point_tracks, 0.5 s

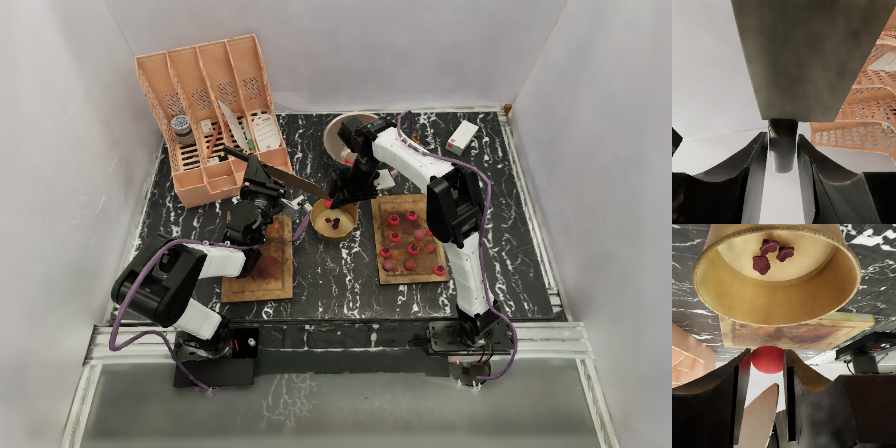R -1 -59 1010, -29 58 77, 28 81 -51, 26. L -195 -143 930, 14 -89 43, -29 38 88, 22. Camera 971, -1 -48 -88
0: (350.1, 170.1, 0.918)
1: (333.2, 194.6, 1.022)
2: (338.1, 208.4, 0.998)
10: (242.9, 208.1, 0.879)
11: (254.0, 168.8, 0.948)
12: (255.8, 159.9, 0.912)

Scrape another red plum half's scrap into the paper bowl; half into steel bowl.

0: (351.6, 170.3, 0.922)
1: (337.5, 193.3, 1.030)
2: (342.2, 206.8, 1.008)
10: (241.1, 207.2, 0.879)
11: (252.0, 166.0, 0.941)
12: (253.0, 161.6, 0.923)
